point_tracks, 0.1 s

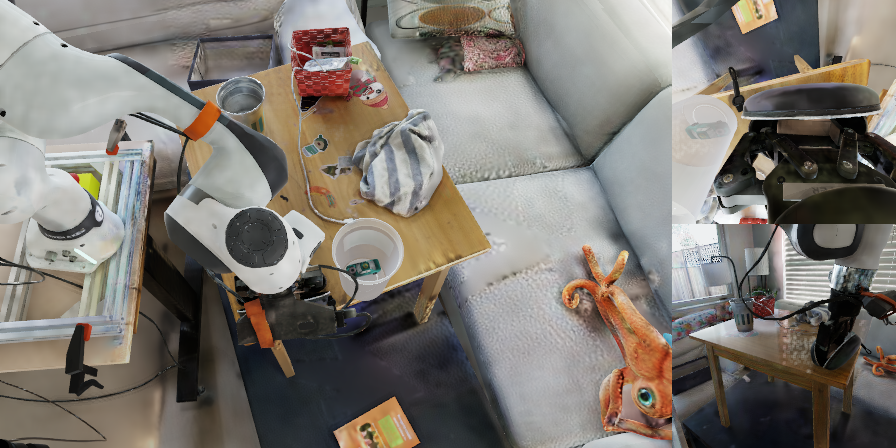R -94 117 855, -2 30 96, -99 12 -6, 75. Camera 838, 0 -45 -89
0: (277.0, 275.8, 0.740)
1: (310.0, 285.1, 0.857)
2: (257.5, 291.9, 0.852)

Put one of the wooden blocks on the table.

0: (275.1, 272.2, 0.711)
1: (305.1, 282.9, 0.828)
2: (259.6, 288.9, 0.823)
